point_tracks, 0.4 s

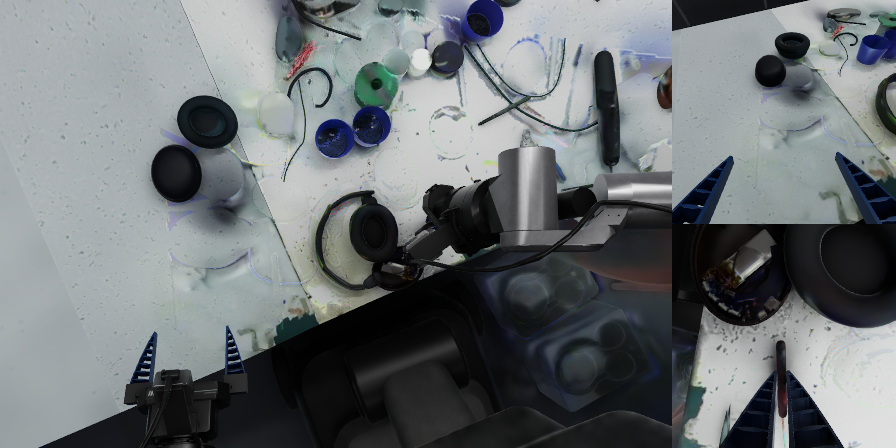R 171 -3 839, -22 10 97, -62 -78 -6, 8. L -214 170 707, -11 -81 57, 99 -6 11, 101. Camera 843, 7 1 -100
0: (466.1, 214.2, 0.722)
1: (438.1, 228.5, 0.840)
2: (428.4, 215.8, 0.838)
10: (186.3, 423.5, 0.638)
11: (233.1, 334.9, 0.713)
12: (149.6, 342.0, 0.700)

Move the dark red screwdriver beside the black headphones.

0: (464.6, 215.2, 0.728)
1: (440.0, 232.3, 0.846)
2: (425.4, 213.4, 0.843)
